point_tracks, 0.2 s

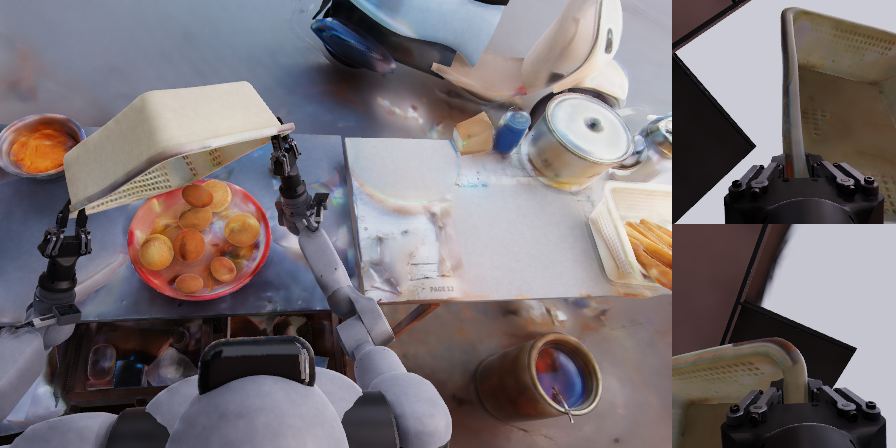R -129 -217 916, -12 -70 -70, 32 -69 65, 24. L -515 -39 830, 39 -87 -30, 59 -2 81, 24. Camera 1096, 16 -48 -86
0: (287.9, 168.4, 1.000)
1: (272.9, 130.0, 0.901)
2: (281.1, 119.1, 0.930)
10: (64.0, 255.9, 0.866)
11: (87.6, 204.7, 0.848)
12: (63.4, 204.2, 0.812)

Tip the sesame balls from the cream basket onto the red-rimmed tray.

0: (292.0, 156.6, 0.990)
1: (279.6, 113.7, 0.899)
2: (283.3, 108.9, 0.912)
10: (66.1, 243.4, 0.856)
11: (83.9, 191.2, 0.827)
12: (72.8, 190.7, 0.811)
